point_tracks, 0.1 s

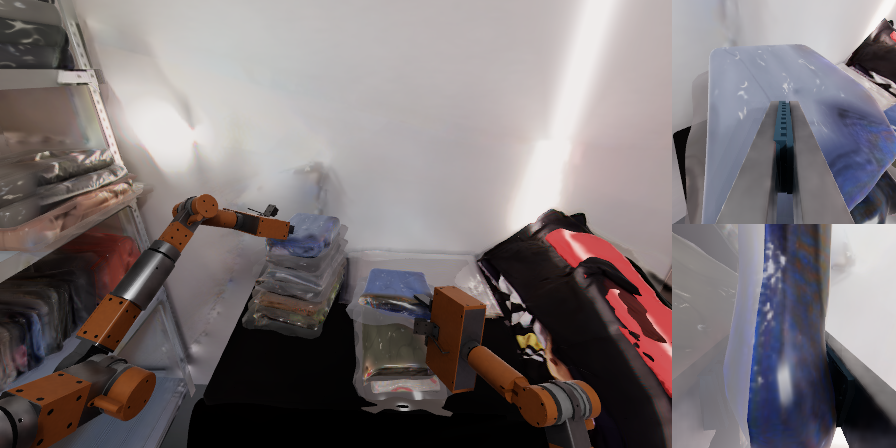R 180 181 684, -27 -18 95, 6 -98 -17, 38. L -130 14 875, 61 13 78, 76 16 -62, 0. Base. Camera 632, 0 -90 -43
0: (455.1, 337.9, 0.570)
1: (418.8, 321.4, 0.689)
2: (421.7, 295.9, 0.679)
10: (252.6, 223.4, 0.782)
11: (290.8, 229.6, 0.869)
12: (285.9, 228.4, 0.882)
base: (0.000, 0.000, 0.000)

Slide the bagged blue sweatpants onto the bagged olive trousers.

0: (467.3, 350.7, 0.552)
1: (425.2, 329.9, 0.666)
2: (426.6, 312.2, 0.661)
10: (252.6, 224.0, 0.782)
11: (290.7, 230.7, 0.870)
12: (285.7, 229.5, 0.882)
